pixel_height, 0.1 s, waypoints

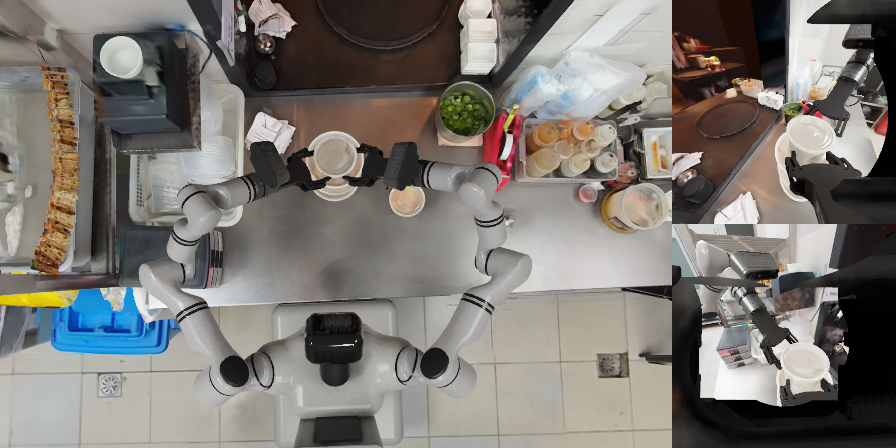R 47 1226 259, -75 62 24, 30 0 95, 62. L -34 1225 253, 71 61 36, 46 -1 -89, 62. Camera 1537, 1 100 10, 100 -1 0

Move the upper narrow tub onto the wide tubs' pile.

R353164306500500501500 L318167305501501501500
